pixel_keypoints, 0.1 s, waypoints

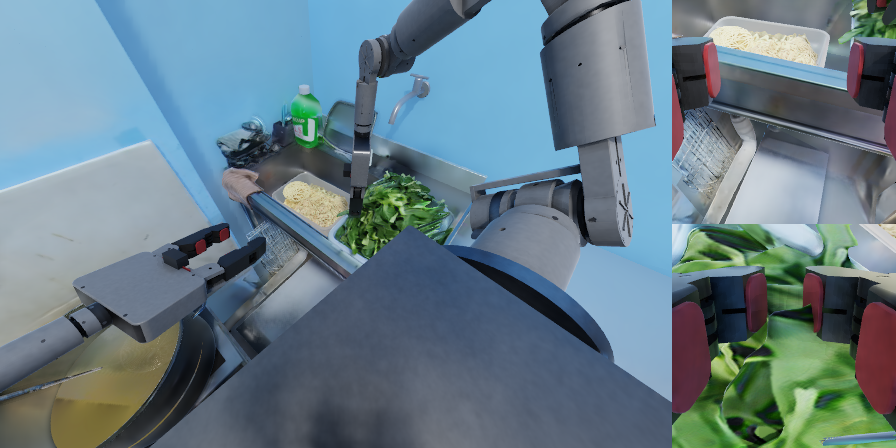R 69 -53 786, 0 65 76, 10 -76 65, 37. L -256 38 581, 39 -35 85, 90 34 -27, 106. Base. Head -42 50. Camera 856, 0 -65 -76

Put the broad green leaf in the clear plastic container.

R521441502518486507519472498 L366554500424532502390510499 B500500501 E502501
